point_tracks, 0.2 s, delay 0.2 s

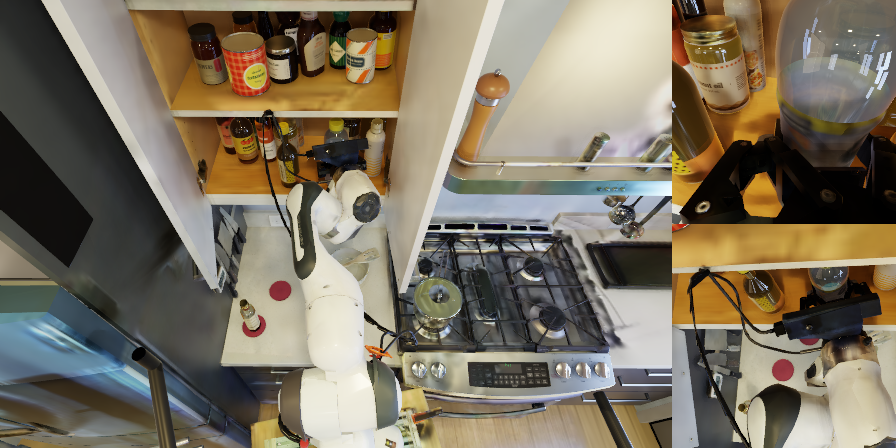R -2 -197 1102, -21 -48 85, 97 -18 14, 63. Camera 1407, 0 -60 -80
0: (344.7, 172.6, 1.000)
1: (321.9, 160.4, 1.096)
2: (348.9, 156.0, 1.108)

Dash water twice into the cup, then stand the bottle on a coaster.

0: (348.4, 176.6, 0.963)
1: (331.0, 162.7, 1.062)
2: (345.5, 160.2, 1.068)
